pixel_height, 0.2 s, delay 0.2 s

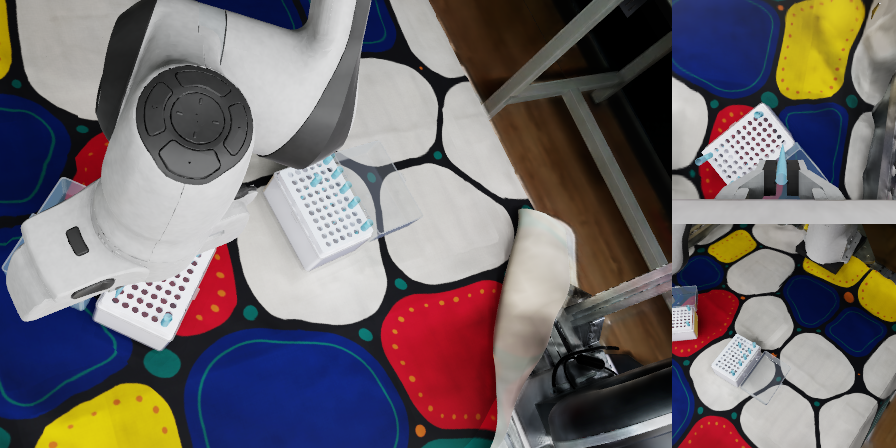R 64 638 235, 0 100 1, -85 1 -52, 8. Camera 761, 36 83 42, 92 -40 0

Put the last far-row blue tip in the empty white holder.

R121285104499500500495
